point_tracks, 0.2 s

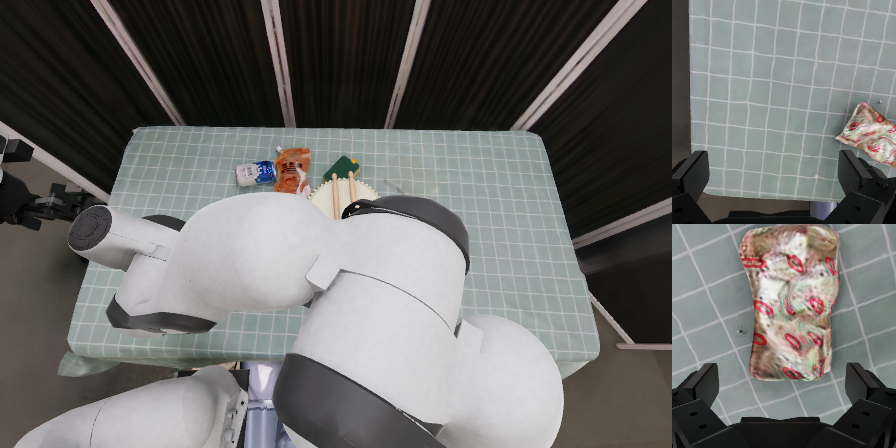R -357 115 740, -2 34 94, -40 86 -32, 85. L -534 -1 590, 0 37 93, 100 -6 3, 85. Camera 847, 1 -37 -93
0: (163.9, 260.1, 0.627)
1: (200.7, 252.0, 0.757)
2: (177.0, 291.1, 0.724)
10: (-3.6, 195.1, 0.478)
11: (87.9, 222.0, 0.591)
12: (32.5, 225.3, 0.588)

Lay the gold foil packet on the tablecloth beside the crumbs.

0: (168.0, 261.3, 0.621)
1: (205.1, 253.6, 0.751)
2: (181.4, 293.4, 0.717)
10: (-3.8, 194.9, 0.478)
11: (87.8, 222.0, 0.591)
12: (32.3, 225.1, 0.588)
